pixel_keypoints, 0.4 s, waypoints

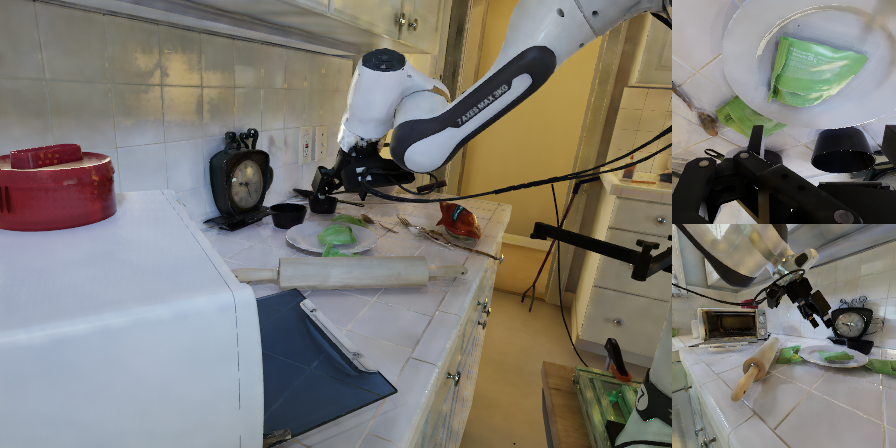R 14 -51 940, -18 61 77, -93 16 -34, 86. Camera 352, 6 -95 -30

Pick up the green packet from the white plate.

R504450578522492569476495592
